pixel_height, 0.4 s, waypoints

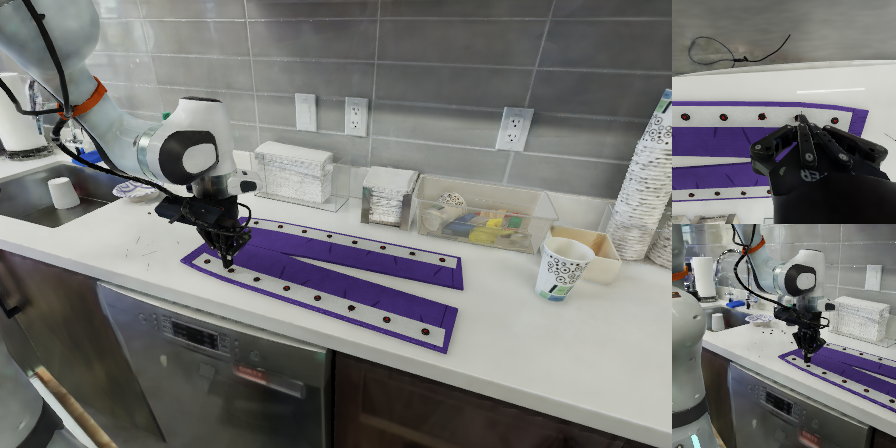R -234 446 625, -1 100 -1, -91 0 41, 1. Camera 481, 1 49 87, 100 -1 0

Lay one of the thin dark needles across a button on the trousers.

R229265027501500499499
